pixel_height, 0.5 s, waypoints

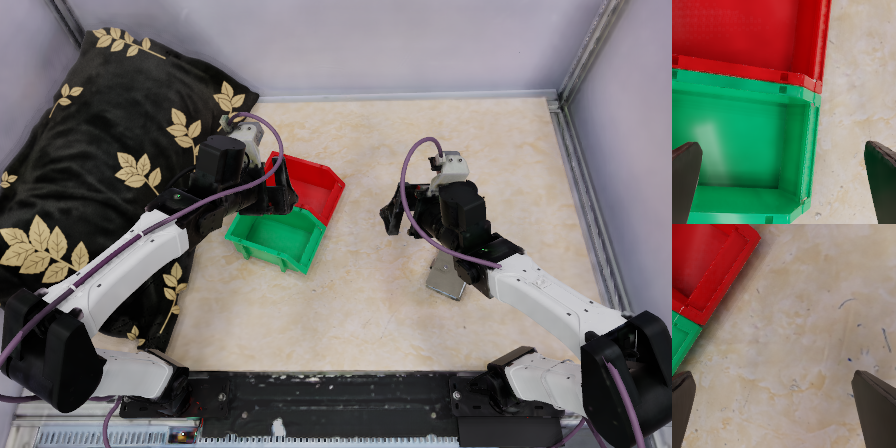R 99 796 481, -40 43 81, 90 37 25, 84. L -152 763 499, 35 63 70, 93 -27 -23, 84. Camera 953, -4 87 49, 100 4 0

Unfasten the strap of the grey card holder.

R417217153499475484453
